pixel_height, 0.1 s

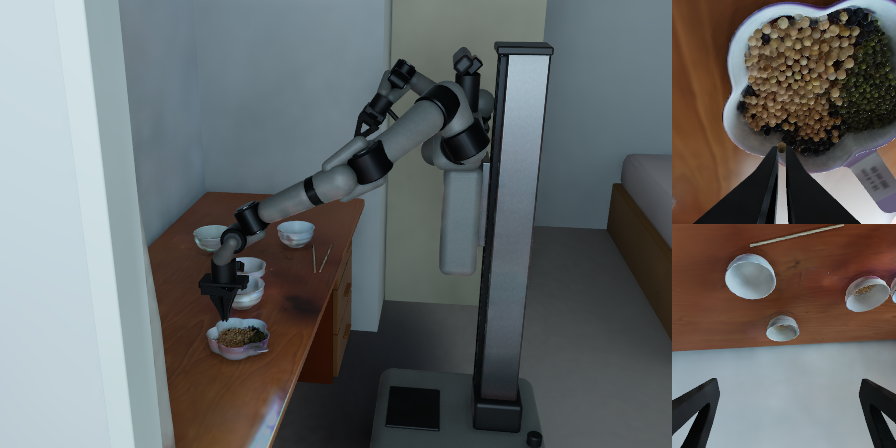R 66 475 2040, -56 83 0, -12 -8 -99, 89. L -252 761 1474, -1 100 -7, 99 1 -12, 5. Camera 845, 0 34 94, 100 0 0

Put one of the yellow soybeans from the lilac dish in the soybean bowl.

L226313087501500501498
